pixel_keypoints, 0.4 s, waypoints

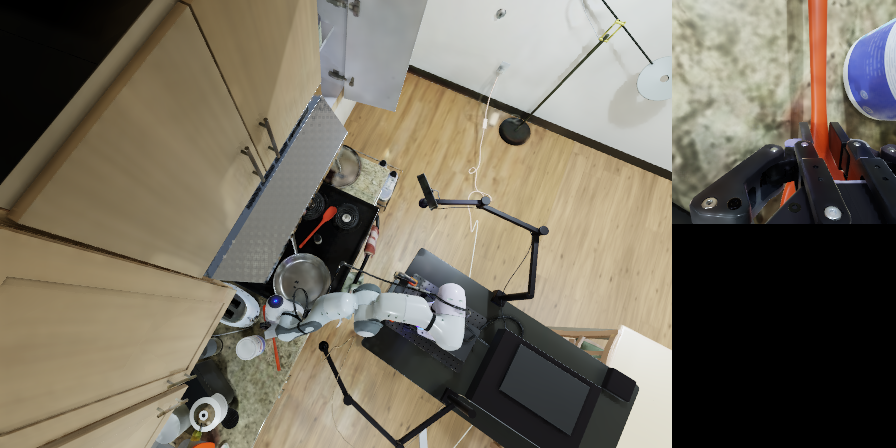R -339 559 1811, -19 61 77, -94 11 -32, 21. Camera 1961, 0 -26 -97

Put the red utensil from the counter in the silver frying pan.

R438639396438654398433654402
